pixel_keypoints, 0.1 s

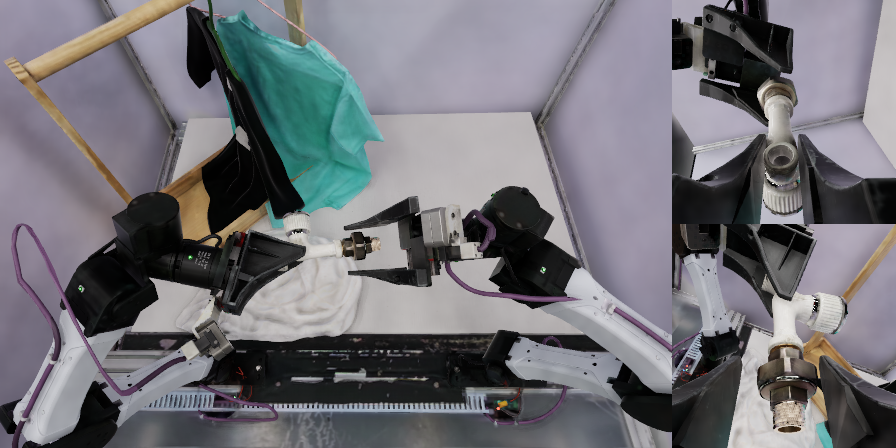R 28 36 563, -99 8 -13, -9 -99 11, 59. L -57 48 561, 98 20 5, -12 39 91, 23. Camera 970, -4 -49 -87

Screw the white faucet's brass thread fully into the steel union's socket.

R601529509522584516516496522 L374525496459556481460547501
